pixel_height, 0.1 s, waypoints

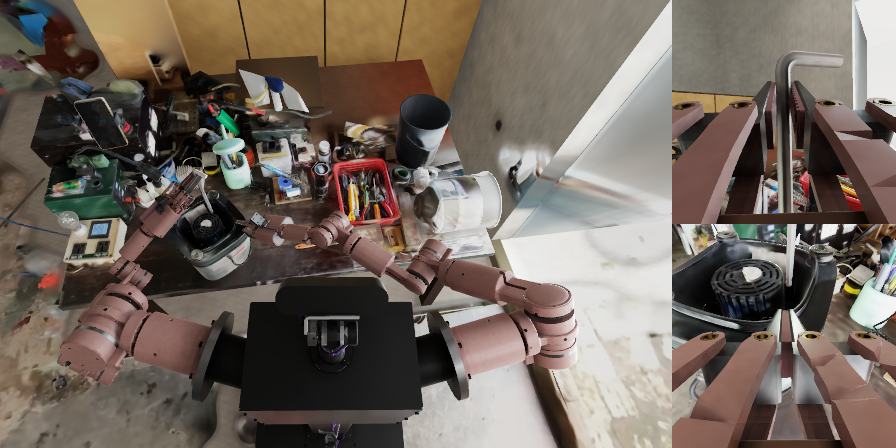R -275 1055 618, -77 50 41, 47 -1 88, 0. L -384 906 684, 65 -38 66, 71 0 -70, 10. Camera 1294, 1 86 51, 100 -2 0

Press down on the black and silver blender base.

R241224240500500499500 L196179377501500500490
